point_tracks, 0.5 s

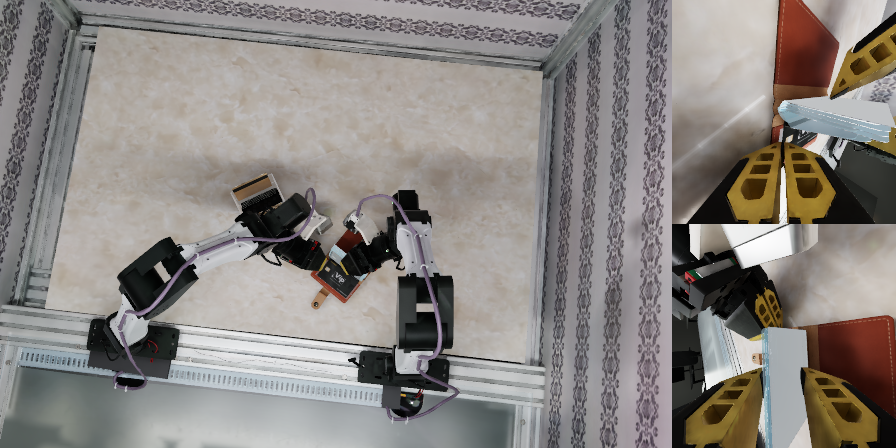R 29 82 1412, -71 30 64, 51 -42 75, 33. L -37 92 1441, 62 46 64, 61 22 -76, 0. Camera 1451, 0 -18 -98
0: (389.9, 246.2, 1.335)
1: (343.1, 266.5, 1.392)
2: (354.9, 255.4, 1.432)
10: (284.6, 241.4, 1.364)
11: (322.6, 265.6, 1.433)
12: (317.4, 263.3, 1.448)

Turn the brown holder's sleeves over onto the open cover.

0: (390.1, 247.6, 1.326)
1: (344.5, 267.4, 1.389)
2: (357.1, 255.7, 1.427)
10: (283.6, 242.1, 1.368)
11: (320.7, 266.5, 1.438)
12: (315.4, 264.1, 1.453)
